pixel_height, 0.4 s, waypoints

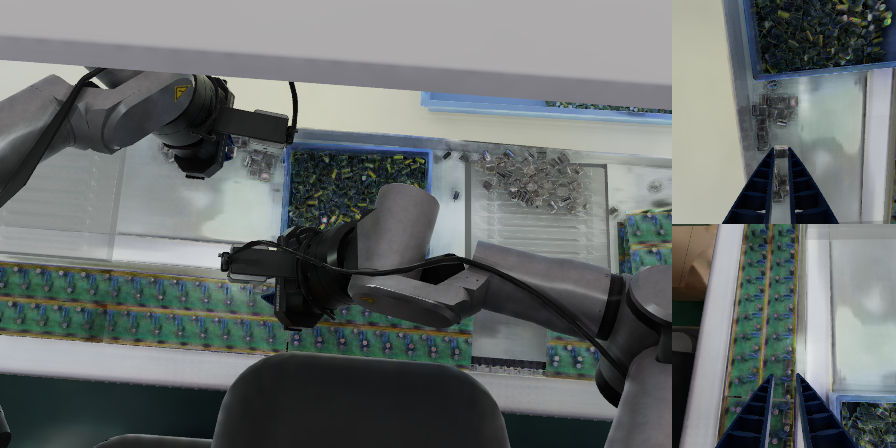R -84 1072 134, -53 85 -3, 2 4 100, 22. L -143 1062 312, 24 97 -1, -13 2 -99, 12. Camera 1127, 0 98 20, 100 0 0

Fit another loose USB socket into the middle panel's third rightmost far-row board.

R296280103493493529501 L220150114511534462495
